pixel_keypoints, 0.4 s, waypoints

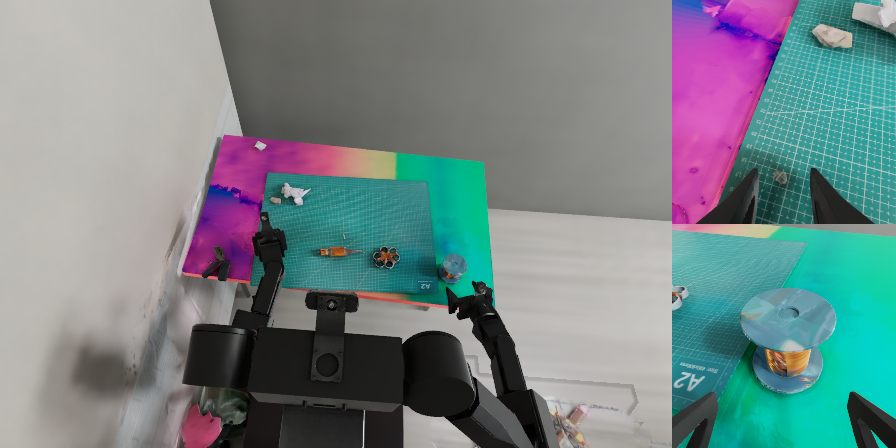R 384 195 1263, -23 -58 78, 97 -19 15, 84. L -226 34 1377, -21 -31 93, 97 -19 15, 33. Camera 1228, 2 -51 -86

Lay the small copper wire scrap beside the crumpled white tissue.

R644639500608601499641589501 L434533499438511498425515499
